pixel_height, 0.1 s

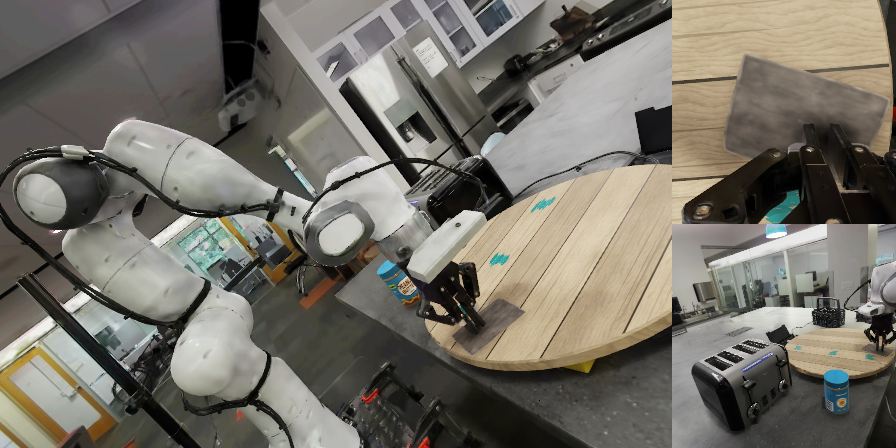R 11 362 548, 2 100 -6, -92 0 -40, 15. Camera 432, -12 15 98, 78 62 0

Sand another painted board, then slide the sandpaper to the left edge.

R462323069500499504499
